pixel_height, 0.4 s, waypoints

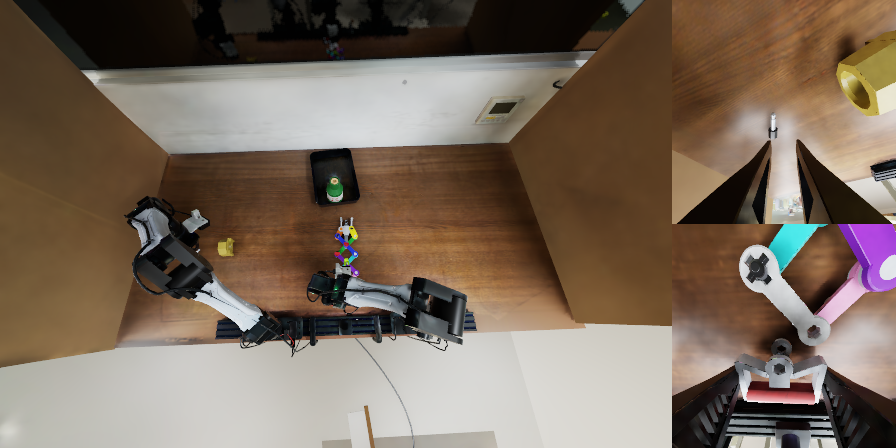R 7 887 71, 0 100 3, 100 0 0, 76. L -536 836 244, -7 99 -12, 88 0 -48, 26. Camera 910, -1 93 37, 100 1 0

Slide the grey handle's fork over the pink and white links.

R341296022500500500459 L192247055499501499501
